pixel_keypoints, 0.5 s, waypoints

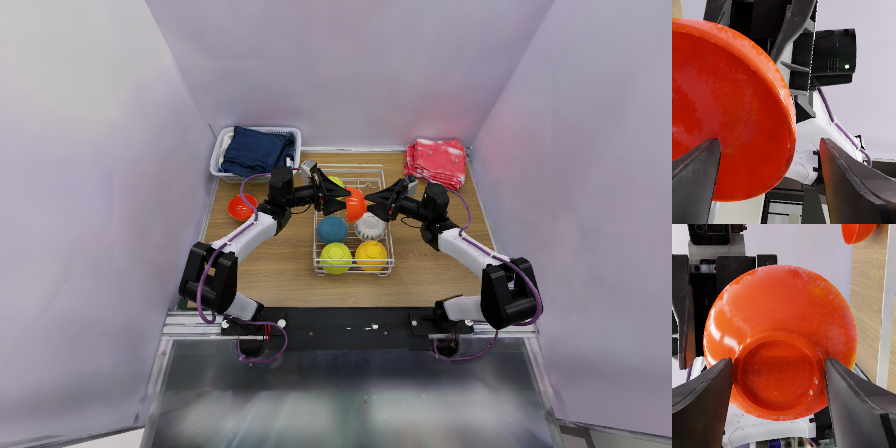R 103 -69 850, -85 -40 34, 10 52 85, 52. L 27 -76 812, 95 -20 23, 9 -54 -84, 56. Camera 952, 1 -49 -87

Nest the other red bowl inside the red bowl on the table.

R570489500533462521533471479 L472468494514442486511468498
